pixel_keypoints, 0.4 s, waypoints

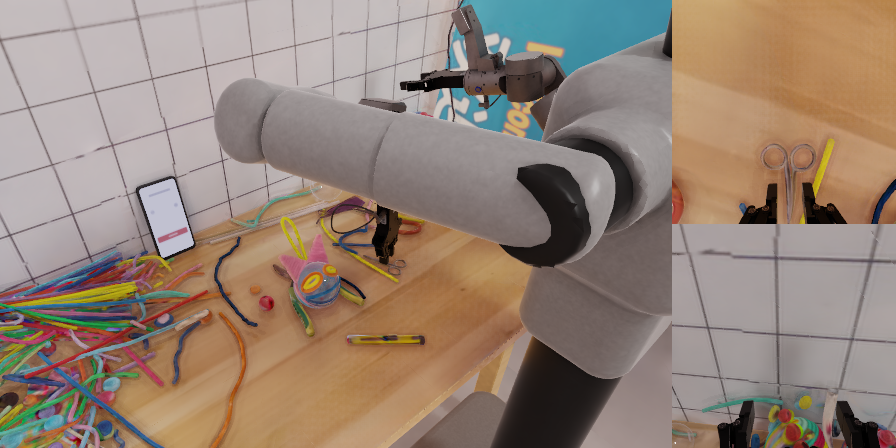R 181 -325 1082, -70 -17 70, 69 -43 58, 70. L 101 61 948, 5 81 58, -46 53 -71, 21. Camera 645, 0 -80 -60

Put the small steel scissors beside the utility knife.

L549476509545557510551543506
